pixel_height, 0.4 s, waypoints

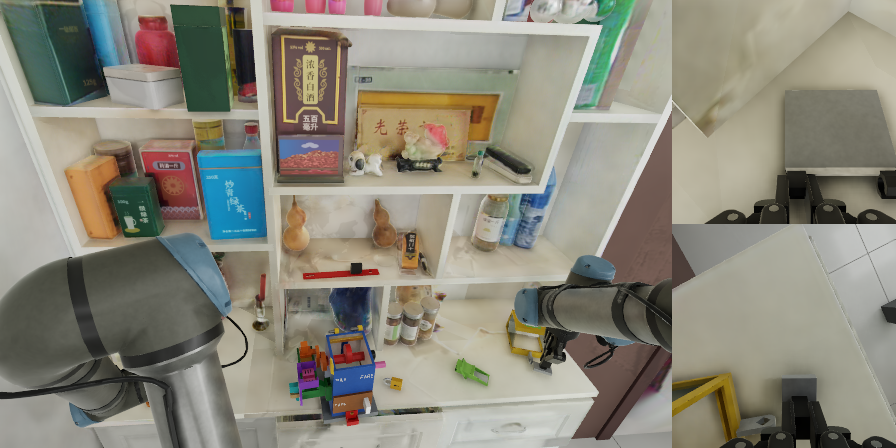R 582 767 646, 0 100 0, -36 0 -93, 13. L -454 800 670, -42 81 40, 68 0 73, 14. Camera 817, 2 50 87, 100 -3 0

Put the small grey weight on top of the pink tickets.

R533345183499485502487 L157353017500500500487
